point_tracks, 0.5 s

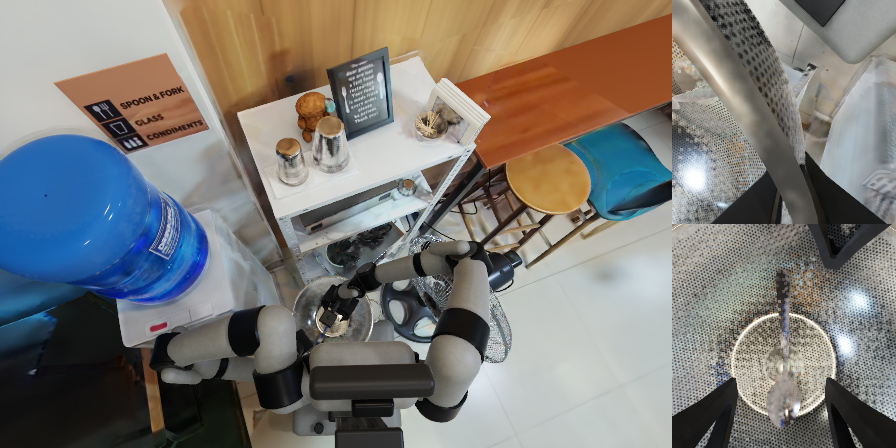R -6 299 1126, -26 70 66, -85 -49 19, 55. L -111 391 1160, 19 0 98, -74 65 14, 11. Camera 680, 1 -36 -93
0: (344.2, 293.4, 1.046)
1: (343.8, 320.1, 1.118)
2: (324.6, 307.8, 1.133)
10: (292.6, 351.0, 1.042)
11: (300.2, 340.8, 1.163)
12: (306.8, 335.3, 1.158)

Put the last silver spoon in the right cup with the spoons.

0: (344.0, 293.6, 1.059)
1: (338.2, 318.0, 1.131)
2: (328.4, 311.7, 1.138)
10: (292.6, 351.0, 1.043)
11: (301.4, 339.8, 1.162)
12: (305.6, 336.3, 1.159)
